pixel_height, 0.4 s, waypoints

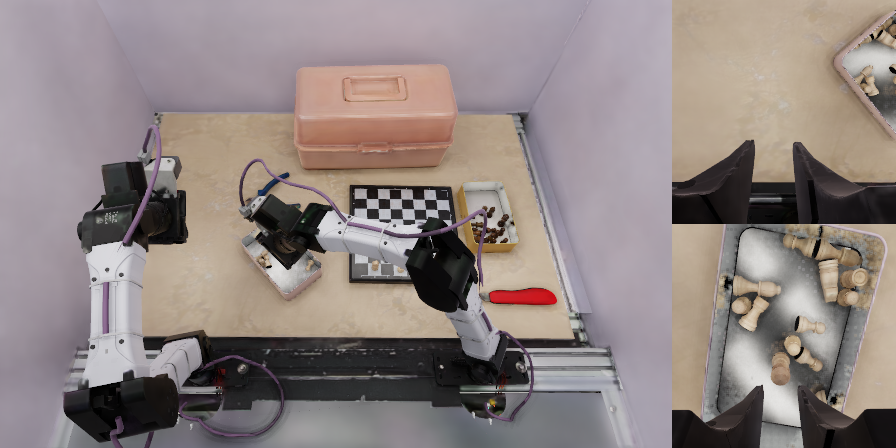R -117 881 408, -38 87 30, 61 -1 79, 25. L -324 732 393, -1 82 58, 100 2 0, 29. Camera 956, 0 87 49, 100 0 0

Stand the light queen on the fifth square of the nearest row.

R286258048501500500499 L177231223500500500501
